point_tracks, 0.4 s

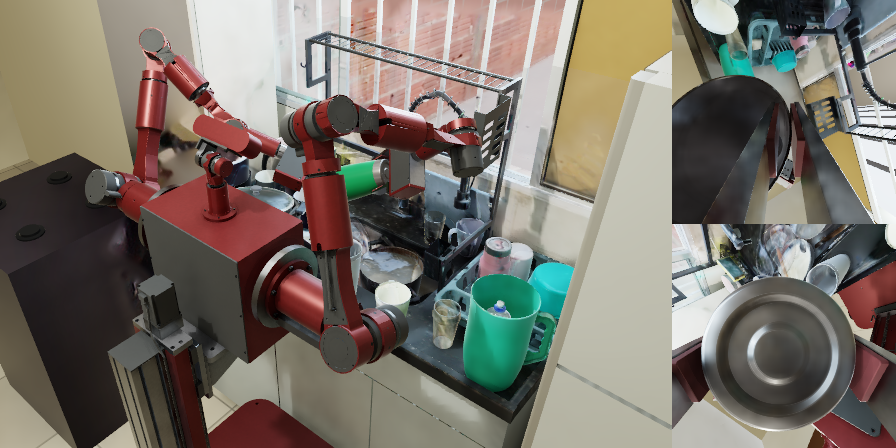R 100 -114 1398, -50 26 82, -2 95 -31, 73. L 6 -120 1501, 92 40 2, 32 -76 57, 8. Camera 1125, 0 -83 -56
0: (409.7, 157.7, 1.299)
1: (378.7, 157.3, 1.412)
2: (378.7, 194.2, 1.384)
10: (294.6, 157.2, 1.498)
11: (340.1, 172.3, 1.509)
12: (336.6, 180.3, 1.493)

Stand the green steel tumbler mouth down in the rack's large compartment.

0: (409.7, 157.8, 1.299)
1: (378.7, 160.9, 1.409)
2: (378.7, 190.5, 1.386)
10: (294.6, 157.2, 1.498)
11: (341.9, 168.2, 1.518)
12: (334.7, 184.6, 1.484)
